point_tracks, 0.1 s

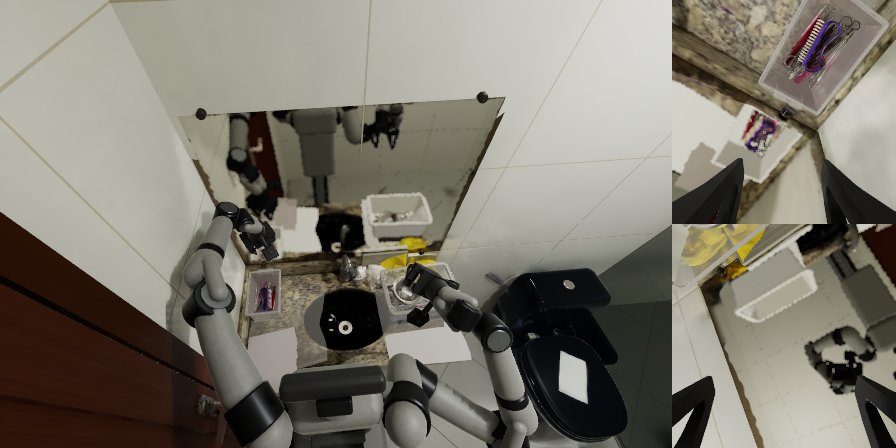R 244 141 814, -4 -23 97, -89 -44 -14, 89. L -260 86 1028, -3 59 81, -81 46 -37, 48. Camera 1182, -2 -62 -79
0: (440.6, 295.1, 0.697)
1: (440.3, 283.0, 0.822)
2: (407.1, 266.7, 0.806)
10: (255.4, 228.9, 0.931)
11: (253.1, 253.4, 1.016)
12: (270.6, 243.8, 1.041)

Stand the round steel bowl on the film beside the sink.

10: (255.9, 220.0, 0.894)
11: (254.2, 247.0, 0.977)
12: (271.9, 236.5, 1.003)
